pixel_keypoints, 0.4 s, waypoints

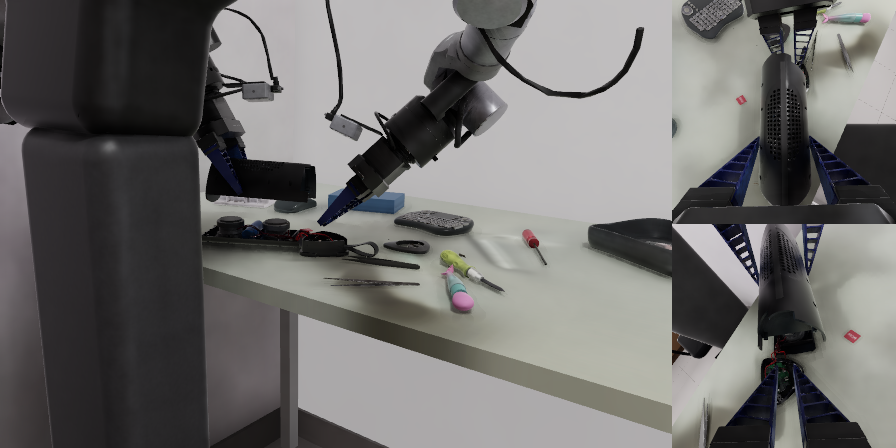R -18 -7 947, -78 62 11, 17 5 98, 23. L -143 -60 971, 49 87 4, -14 12 -98, 73. Camera 256, 2 -97 -23

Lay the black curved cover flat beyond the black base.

R565394493493445500501455503 L388333538427415544431424502
